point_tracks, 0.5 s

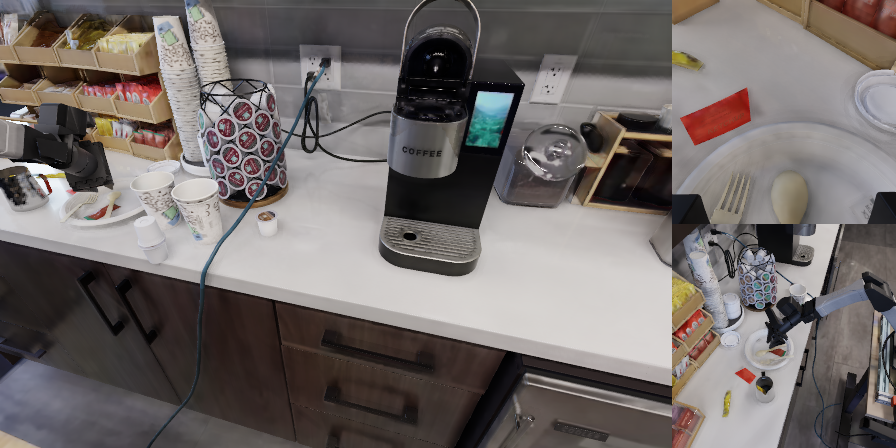R -571 -88 802, -32 1 95, 92 -25 31, 29. Camera 453, 0 -81 -59
0: (82.9, 181.8, 0.688)
1: (91.5, 190.3, 0.794)
2: (114.4, 185.9, 0.809)

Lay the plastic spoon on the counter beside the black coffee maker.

0: (91.0, 191.1, 0.711)
1: (98.2, 199.7, 0.816)
2: (120.4, 195.8, 0.832)
